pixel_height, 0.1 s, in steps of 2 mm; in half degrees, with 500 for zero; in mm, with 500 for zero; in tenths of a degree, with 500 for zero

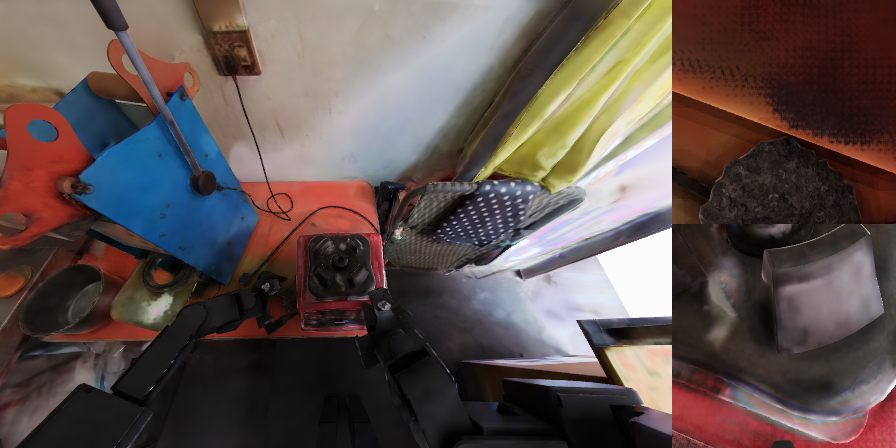R 59 455 69, -32 66 69, 92 3 39, 0. L -131 616 123, 70 63 34, 44 0 -90, 99. Base. Camera 1382, 0 86 50, 100 0 0

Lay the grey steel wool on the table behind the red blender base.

R369309458499499495500 L288296380501499504501
